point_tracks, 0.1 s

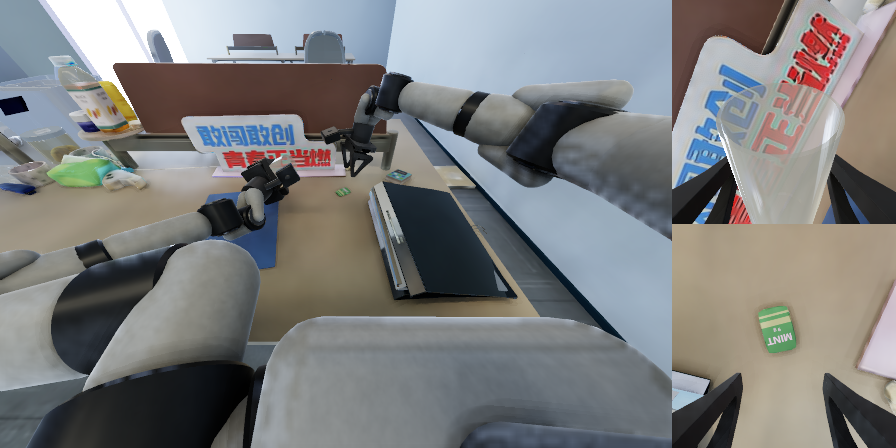R 45 -172 585, -23 73 65, -32 -69 65, 54. L -167 -153 544, 22 -65 73, 44 73 52, 60. Base. Camera 383, 0 -69 -72
0: (363.0, 128.1, 0.507)
1: (355.1, 175.0, 0.561)
2: (346.3, 163.2, 0.609)
10: (256.0, 192.9, 0.456)
11: (286.1, 182.7, 0.564)
12: (269.5, 158.5, 0.523)
base: (0.000, 0.000, 0.000)

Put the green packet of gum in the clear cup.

0: (360.3, 137.7, 0.523)
1: (352.7, 182.5, 0.575)
2: (344.1, 170.4, 0.625)
10: (255.9, 192.9, 0.456)
11: (285.3, 181.7, 0.562)
12: (270.4, 159.7, 0.525)
